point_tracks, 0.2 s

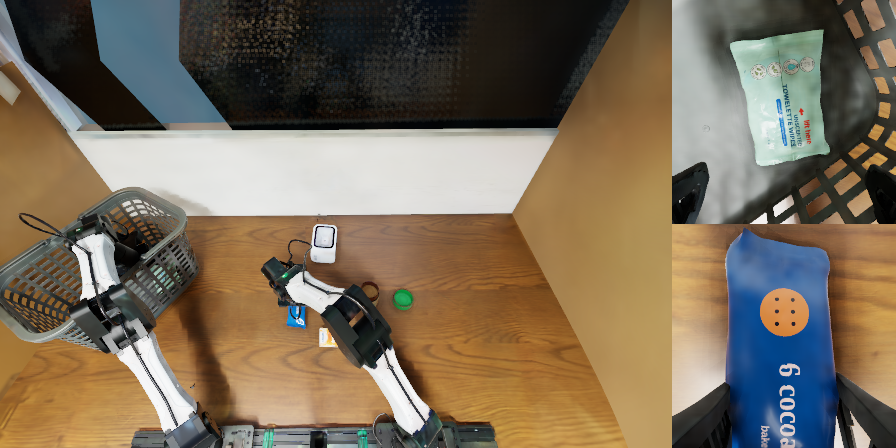R -123 244 958, 0 36 93, 100 -2 1, 57. L -581 138 904, 6 42 91, 90 -42 13, 96. Camera 916, 0 -64 -77
0: (293.8, 293.2, 0.846)
1: (287.1, 298.5, 0.958)
2: (310.4, 298.0, 0.958)
10: (120.8, 256.2, 0.796)
11: (167.4, 260.2, 0.912)
12: (130.6, 276.7, 0.897)

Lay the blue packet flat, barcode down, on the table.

0: (293.6, 293.5, 0.847)
1: (287.4, 298.9, 0.958)
2: (309.7, 298.4, 0.959)
10: (120.2, 255.6, 0.795)
11: (167.0, 259.4, 0.911)
12: (130.1, 276.2, 0.896)
